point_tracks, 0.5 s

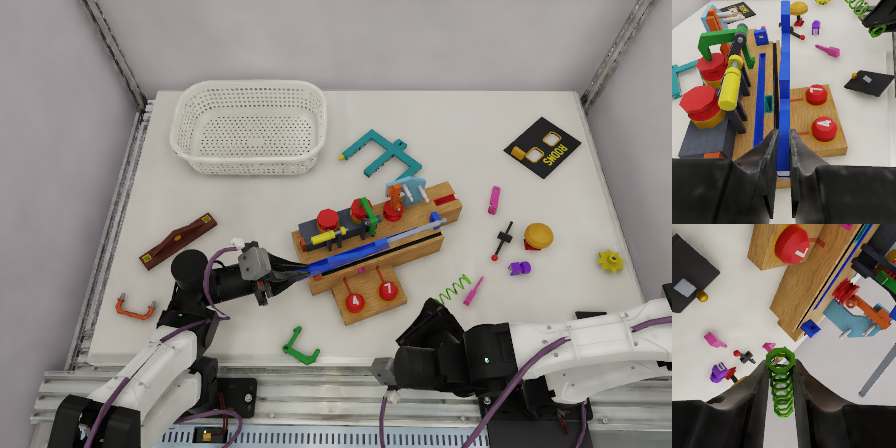R 168 152 874, -23 -23 95, -56 -76 -32, 20. L -60 82 886, 96 -25 14, 29 88 -38, 9. Camera 958, -1 -50 -86
0: (463.6, 340.6, 0.760)
1: (437.0, 318.0, 0.880)
2: (425.5, 301.9, 0.867)
10: (236.7, 288.2, 0.869)
11: (304.9, 277.4, 0.881)
12: (300.7, 262.8, 0.892)

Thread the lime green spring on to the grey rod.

0: (500.8, 268.2, 0.754)
1: (475.9, 240.5, 0.868)
2: (471.8, 227.7, 0.857)
10: (236.4, 291.9, 0.874)
11: (303.8, 279.9, 0.886)
12: (301.0, 269.6, 0.893)
